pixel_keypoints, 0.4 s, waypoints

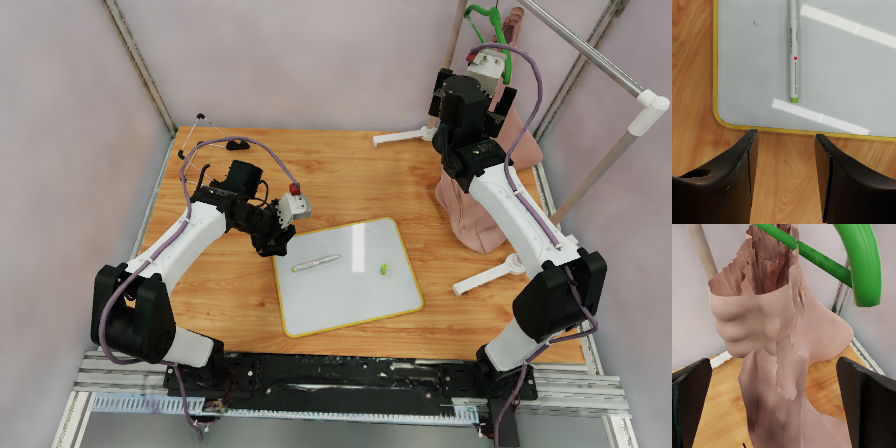R 281 -252 831, 46 -70 55, 89 38 -26, 87. L -125 43 941, 60 27 76, 29 81 -51, 39. Camera 963, -1 -53 -85

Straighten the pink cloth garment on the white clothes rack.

R612410577604348571653372571 L407508500449546498444510502
